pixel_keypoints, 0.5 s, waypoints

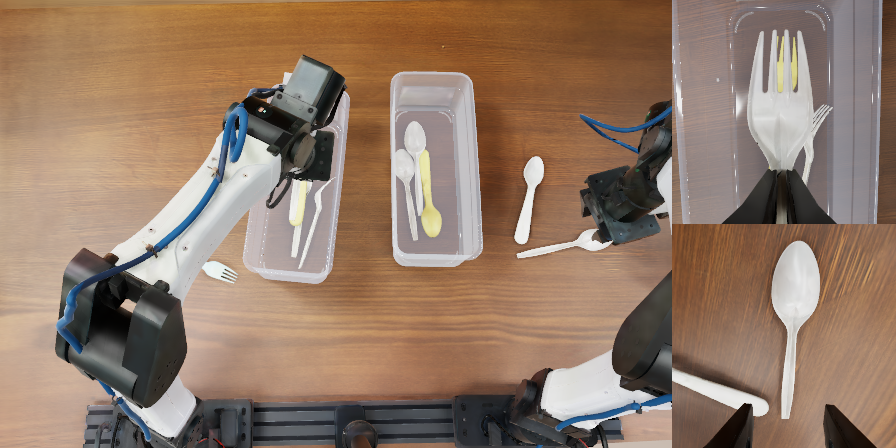R 388 1 852, -1 32 95, 26 92 -31, 35. L -53 -94 830, 2 -3 100, 99 10 -2, 7. Camera 908, 0 -31 -95

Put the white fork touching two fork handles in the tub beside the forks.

R772485570729498561744549561 L458431594471438581459436581
